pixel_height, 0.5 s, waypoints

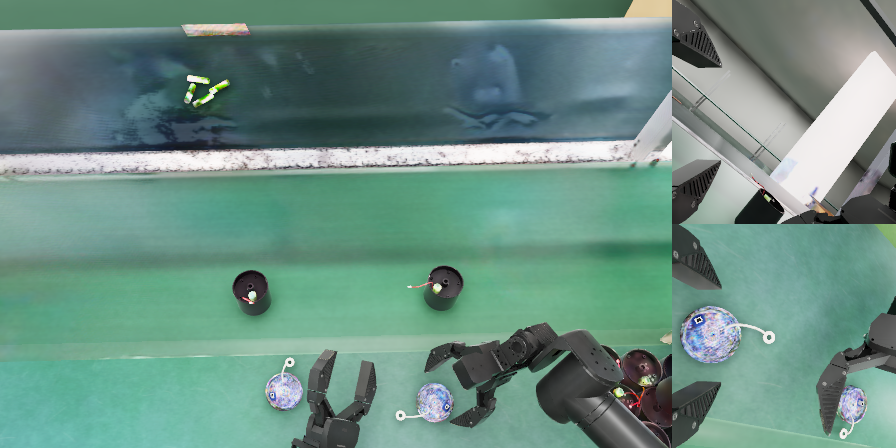R 198 1165 254, -48 85 -20, -40 -1 91, 98. L 25 1056 313, 24 -23 95, 67 75 1, 98. Camera 1210, 0 88 48, 100 0 0

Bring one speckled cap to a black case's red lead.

R437397042500498499499 L354350153501499501501
